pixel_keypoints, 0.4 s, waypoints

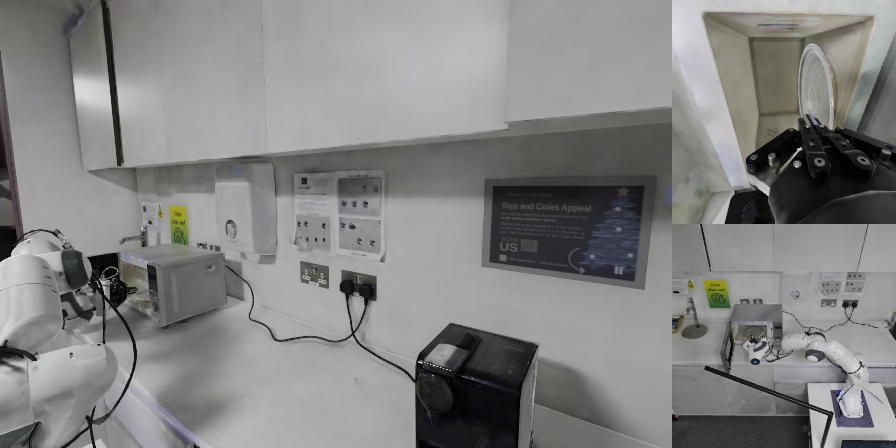R -852 278 1395, 47 0 88, -4 100 2, 2. Camera 555, -1 -99 -13

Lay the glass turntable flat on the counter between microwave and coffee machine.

R268597506299595506296607501
